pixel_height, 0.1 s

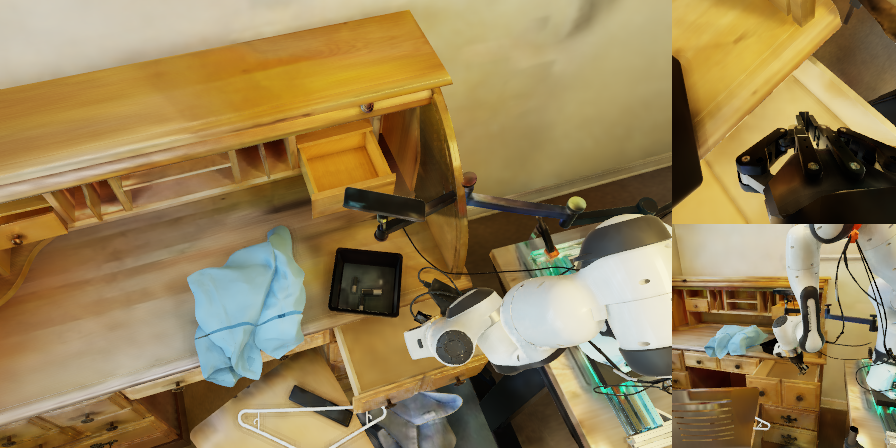R 259 1277 506, 9 87 49, 89 15 -43, 14. Camera 1411, 0 85 53, 100 0 0

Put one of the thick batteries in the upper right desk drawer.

R431329062502506504486
